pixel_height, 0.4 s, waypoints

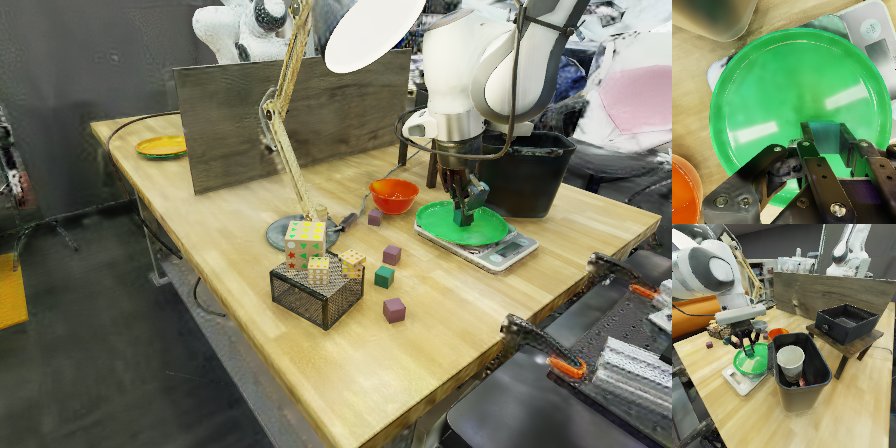R 248 357 673, 25 97 8, 27 1 -96, 26. Camera 423, 1 49 87, 100 -1 0

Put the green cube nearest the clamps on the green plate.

R462216061499500500474
